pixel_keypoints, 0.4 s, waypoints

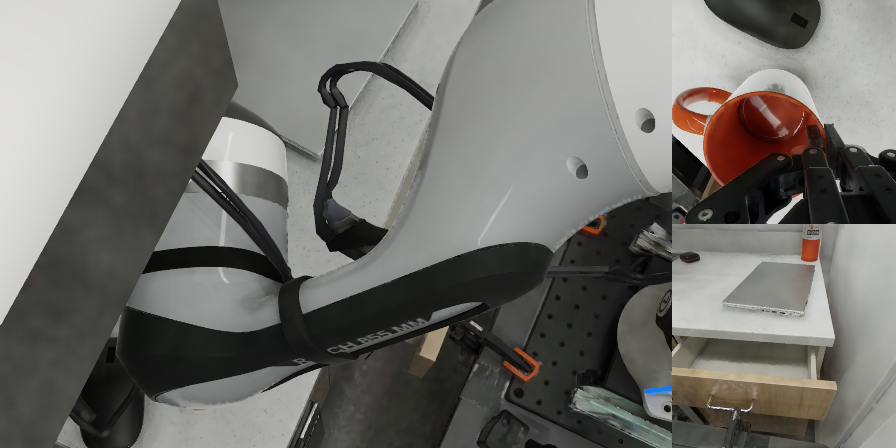R -161 58 775, 1 28 96, -50 -83 25, 5. Camera 1058, 0 -30 -95

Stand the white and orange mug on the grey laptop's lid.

R289543481325609484315581483
